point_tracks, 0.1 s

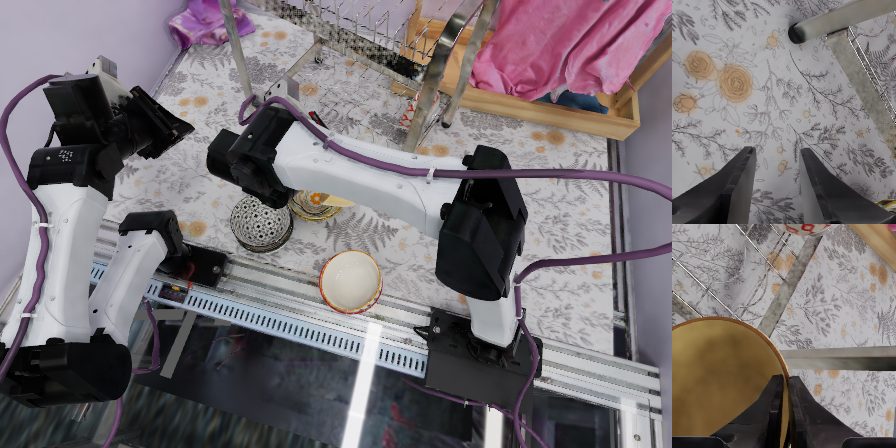R 21 -120 597, 44 -54 72, 70 -29 -65, 4. L -289 -176 667, 15 -54 83, 80 -42 -42, 23. Camera 705, 0 -41 -91
0: (313.6, 185.5, 0.512)
1: (343.1, 155.0, 0.605)
2: (353.7, 148.9, 0.590)
10: (142.7, 153.7, 0.568)
11: (188.3, 123.2, 0.658)
12: (173.8, 135.6, 0.676)

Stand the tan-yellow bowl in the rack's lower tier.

0: (310.3, 160.3, 0.512)
1: (347.1, 128.8, 0.595)
2: (353.7, 121.5, 0.580)
10: (142.7, 153.8, 0.568)
11: (188.5, 123.1, 0.658)
12: (173.7, 135.8, 0.676)
